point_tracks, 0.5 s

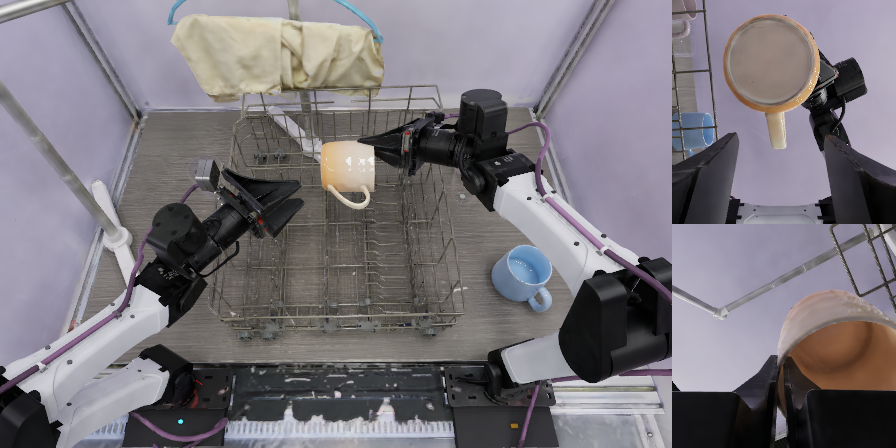R 54 -139 689, -87 -25 43, 2 85 53, 5. L -74 -50 676, 69 -66 31, -1 -43 -90, 60. Camera 856, -1 -50 -87
0: (436.2, 154.9, 0.638)
1: (367.7, 135.5, 0.682)
2: (367.3, 149.6, 0.696)
10: (237.1, 242.6, 0.639)
11: (289.1, 181.8, 0.640)
12: (294.2, 205.6, 0.712)

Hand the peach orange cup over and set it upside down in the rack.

0: (436.8, 152.3, 0.633)
1: (367.1, 133.8, 0.675)
2: (366.8, 145.1, 0.686)
10: (237.1, 242.6, 0.639)
11: (289.1, 181.7, 0.640)
12: (294.3, 205.6, 0.712)
